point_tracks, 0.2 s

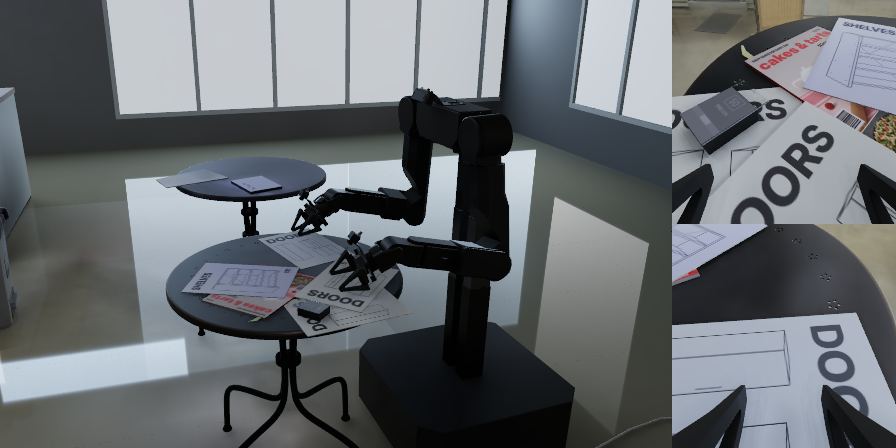R -129 22 2117, -74 65 -19, -47 -30 83, 52. L 7 151 1716, -88 48 -5, -25 -36 90, 99. Camera 791, 0 -94 -34
0: (324.0, 207.7, 2.139)
1: (302.1, 233.9, 2.087)
2: (293.2, 227.4, 2.147)
10: (376.8, 258.2, 1.723)
11: (333.2, 270.1, 1.770)
12: (344.2, 289.2, 1.663)

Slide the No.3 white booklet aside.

0: (324.8, 203.0, 2.110)
1: (305.3, 231.7, 2.073)
2: (300.3, 229.2, 2.095)
10: (372.9, 255.0, 1.654)
11: (331.7, 267.9, 1.718)
12: (334.4, 284.8, 1.613)
